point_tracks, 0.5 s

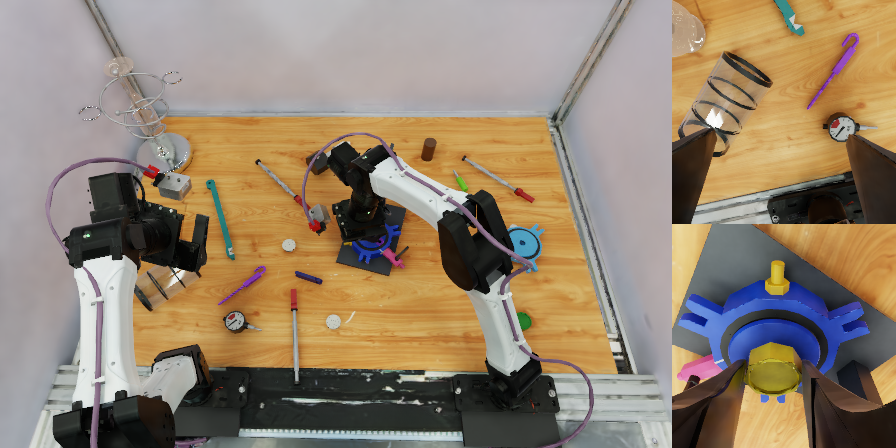R 77 16 1034, -12 53 84, -28 -83 49, 41. L -296 49 854, 18 -6 98, 96 22 -16, 93. Camera 962, -2 -50 -86
0: (379.8, 200.7, 0.934)
1: (373.6, 242.0, 1.020)
2: (365.2, 220.0, 1.049)
10: (142.1, 258.5, 0.737)
11: (207.3, 256.8, 0.845)
12: (153.3, 242.9, 0.863)

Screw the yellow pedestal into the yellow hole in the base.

0: (379.6, 204.1, 0.933)
1: (367.2, 232.2, 1.035)
2: (371.1, 225.5, 1.044)
10: (142.3, 258.4, 0.737)
11: (207.4, 256.8, 0.846)
12: (153.3, 242.9, 0.863)
